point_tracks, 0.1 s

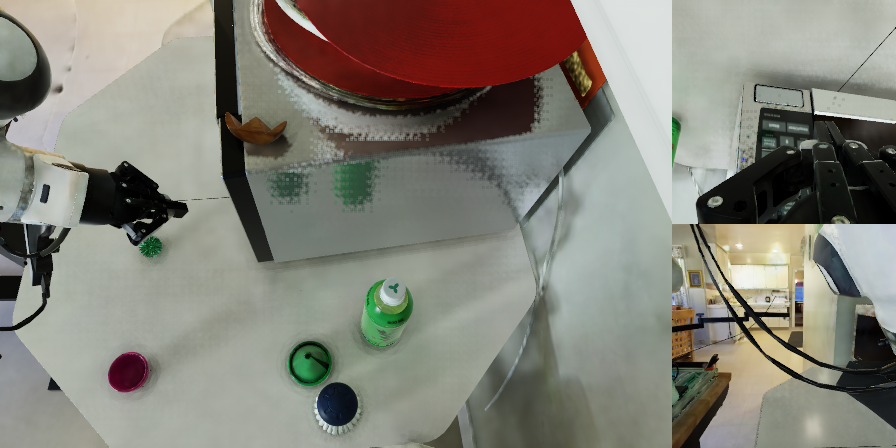R -239 -22 676, 58 12 81, -39 -83 40, 0. Camera 743, 0 -45 -89
0: (96.6, 196.4, 0.579)
1: (178.8, 215.1, 0.672)
2: (175.5, 204.2, 0.680)

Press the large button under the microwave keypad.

0: (122.8, 215.3, 0.609)
1: (199.7, 232.1, 0.698)
2: (196.7, 221.4, 0.706)
